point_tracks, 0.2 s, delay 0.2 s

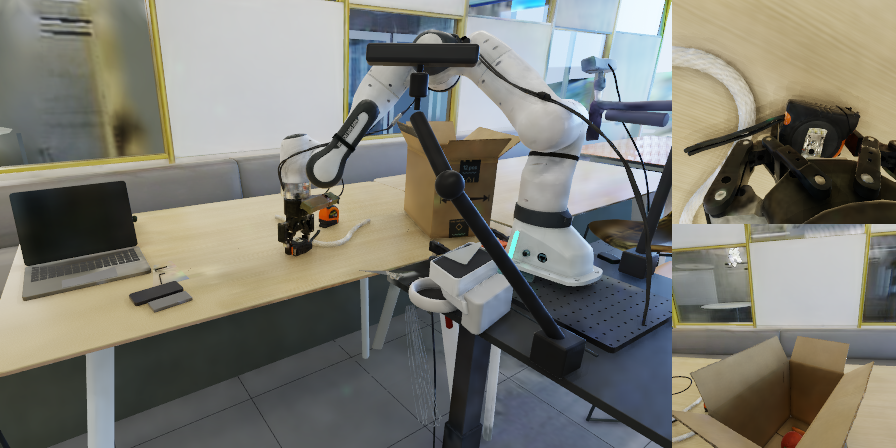R -120 78 1278, 0 95 32, -57 26 -78, 73. Camera 496, 0 -95 -33
0: (296.0, 212.0, 1.240)
1: (306.5, 244.9, 1.314)
2: (287.1, 254.2, 1.242)

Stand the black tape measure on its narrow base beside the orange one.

0: (296.3, 207.4, 1.235)
1: (304.8, 243.4, 1.287)
2: (289.8, 246.8, 1.259)
